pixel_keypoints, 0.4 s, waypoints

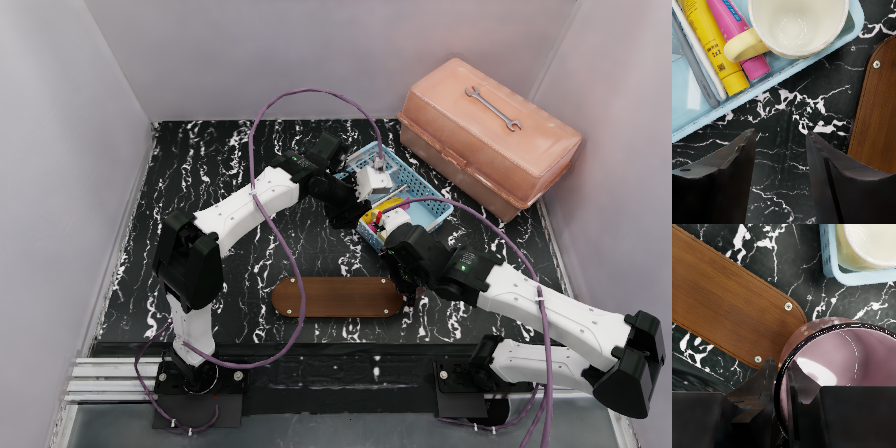R 125 104 864, -32 -5 95, 85 -46 26, 9. L 39 -16 930, 64 31 70, 15 85 -50, 37. Camera 943, 0 -51 -86

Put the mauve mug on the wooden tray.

R575600481537587478544579477 L503446511541489502538463500
